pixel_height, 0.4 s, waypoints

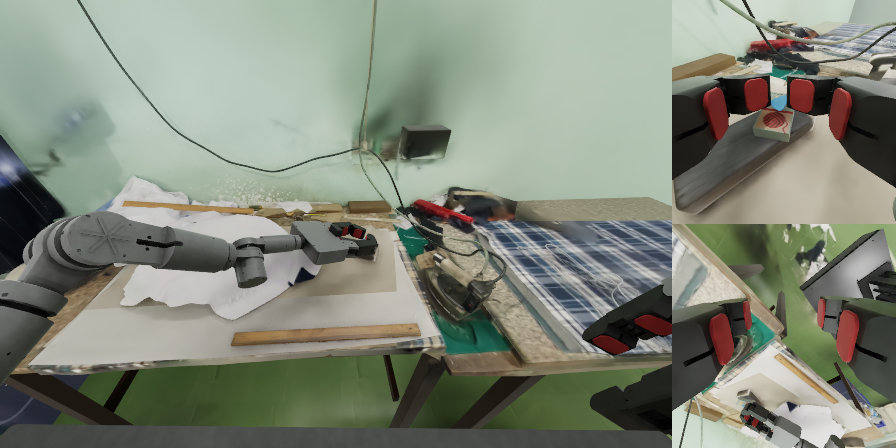R 420 391 156, -12 99 8, -61 -1 -79, 106. L 122 528 667, 78 34 52, 54 4 -84, 2. Base. Camera 608, 0 58 82, 100 0 0

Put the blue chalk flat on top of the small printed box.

R608372217500500500500 L368237075500500500498
